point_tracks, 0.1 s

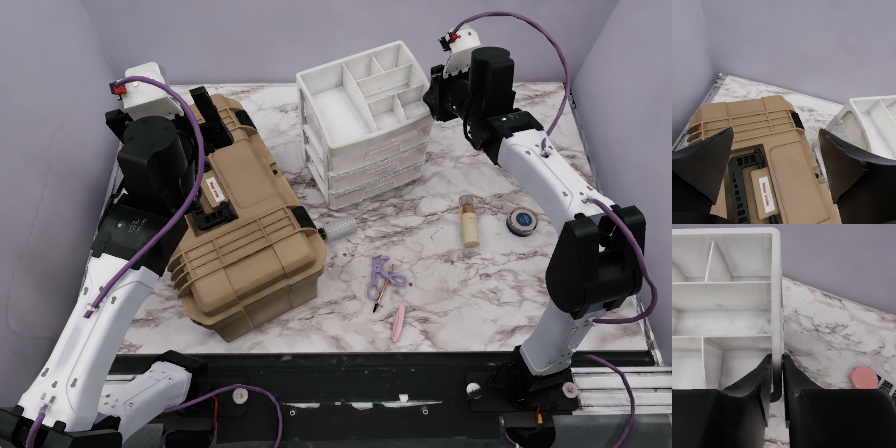R 185 -251 953, -37 -56 74, 91 -35 20, 9. L -231 -164 741, -17 -82 55, 96 -25 -7, 87. Camera 952, 0 -49 -87
0: (466.2, 119.6, 0.864)
1: (424.3, 97.3, 0.950)
2: (437.5, 92.7, 0.956)
10: (183.6, 176.0, 0.675)
11: (216.9, 106.1, 0.737)
12: (150.4, 125.1, 0.745)

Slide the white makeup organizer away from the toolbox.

0: (477.5, 101.5, 0.877)
1: (443.3, 75.8, 0.963)
2: (452.7, 73.7, 0.966)
10: (183.6, 176.0, 0.675)
11: (216.9, 106.1, 0.737)
12: (150.4, 125.0, 0.745)
